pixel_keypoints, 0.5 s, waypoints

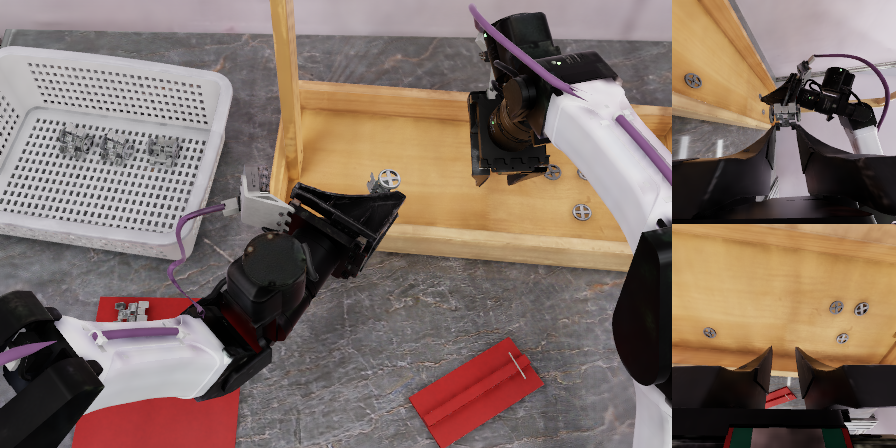R 204 -66 895, 0 11 99, 100 -3 1, 36. L 55 -19 778, 51 -70 50, 18 -49 -86, 31. Camera 841, 0 -47 -88

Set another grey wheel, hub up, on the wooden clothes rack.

R746369564691399555735395556 L395530467465444523456457484
